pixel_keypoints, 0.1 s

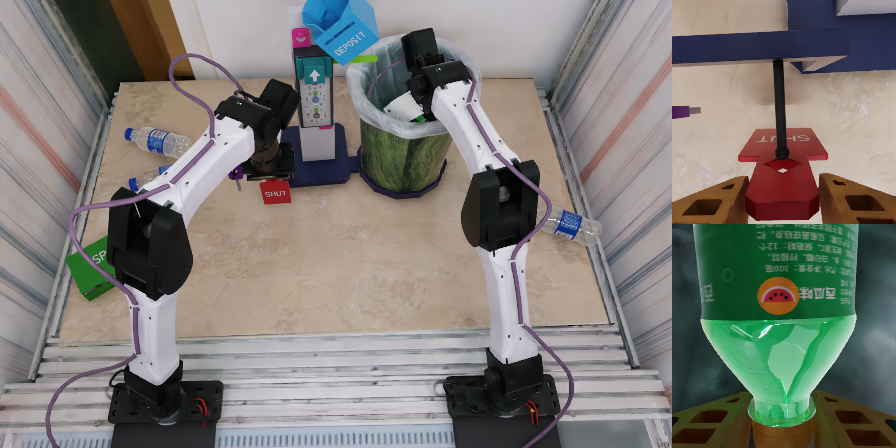R 203 -271 1058, 22 -16 96, -57 -82 -1, 28. L -128 -101 991, -2 22 98, 100 -7 3, 30. Camera 967, -1 -49 -87

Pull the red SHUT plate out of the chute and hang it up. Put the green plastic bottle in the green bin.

R590312524596332522586309523 L429392501448424501426427501
